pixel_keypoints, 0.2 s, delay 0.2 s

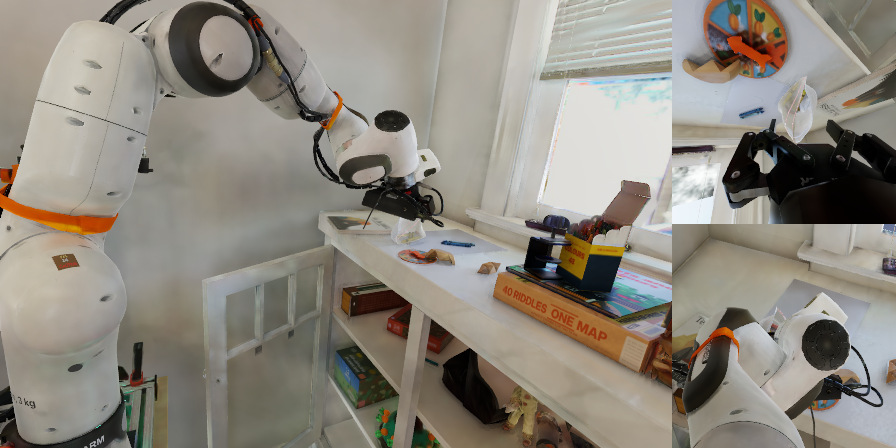R 200 -24 978, 25 54 80, -83 -30 47, 88. Camera 691, 7 -96 -26

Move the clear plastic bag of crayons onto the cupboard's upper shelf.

R569462541592509536557491537
